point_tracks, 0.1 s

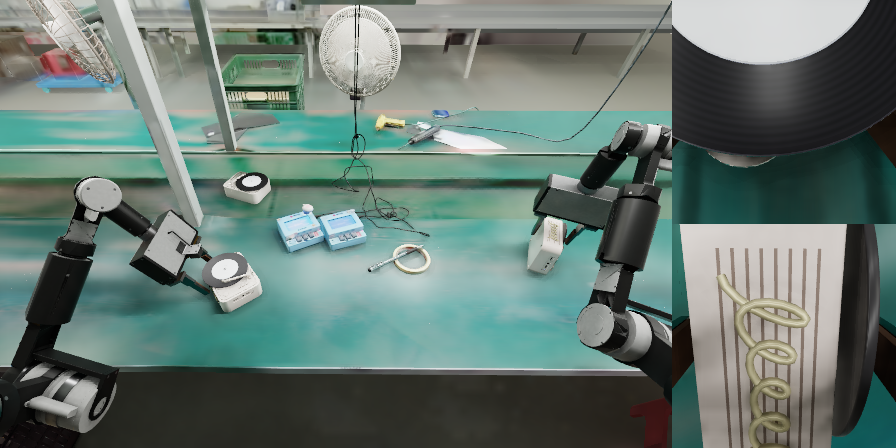R 537 27 797, 8 62 78, 89 31 -33, 68. L -305 126 768, 51 63 58, 0 68 -73, 74. Base. Head 0 43. Camera 637, 0 -74 -68
0: (576.1, 202.4, 0.703)
1: (532.0, 229.1, 0.811)
2: (571.7, 240.4, 0.782)
10: (168.0, 246.9, 0.698)
11: (202.9, 292.8, 0.733)
12: (214.4, 261.3, 0.802)
base: (0.000, 0.000, 0.000)
head: (0.000, 0.748)

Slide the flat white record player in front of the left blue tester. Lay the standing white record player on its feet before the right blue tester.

0: (576.0, 202.3, 0.703)
1: (535.6, 230.1, 0.808)
2: (567.9, 239.3, 0.785)
10: (174.0, 245.9, 0.702)
11: (207.6, 292.3, 0.735)
12: (219.5, 261.2, 0.805)
